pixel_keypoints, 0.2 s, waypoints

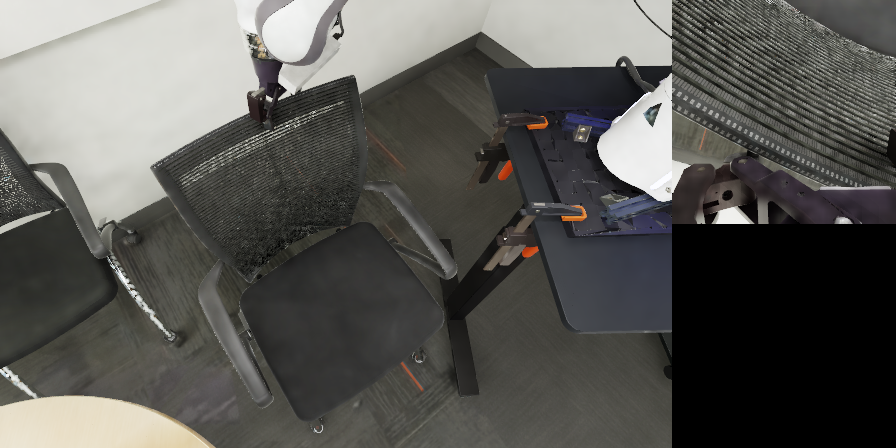R -112 -231 805, 2 49 87, -56 73 -40, 88. Camera 755, 0 -48 -87

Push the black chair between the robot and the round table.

R462264471486318472447357479
